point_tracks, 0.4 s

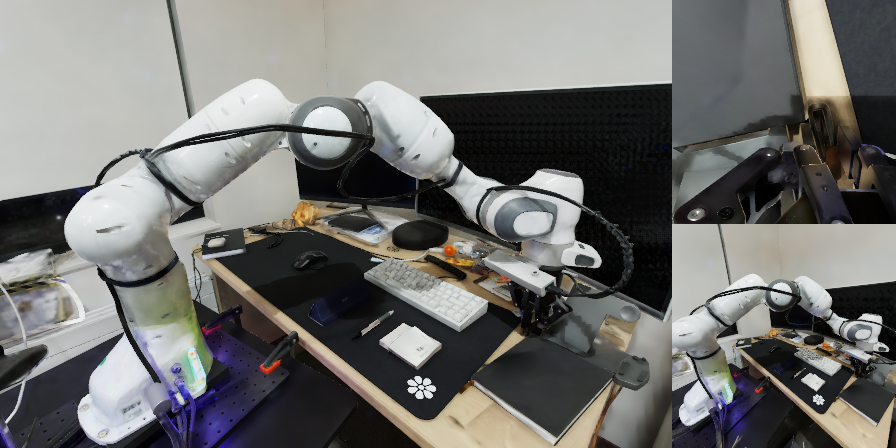R 435 228 727, 4 94 34, -36 -31 88, 25. Camera 502, -5 -93 -35
0: (541.1, 279.0, 0.686)
1: (541.0, 332.5, 0.708)
2: (523.2, 320.8, 0.747)

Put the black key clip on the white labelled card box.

0: (542.3, 263.7, 0.677)
1: (537.0, 315.3, 0.709)
2: (528.7, 310.2, 0.727)
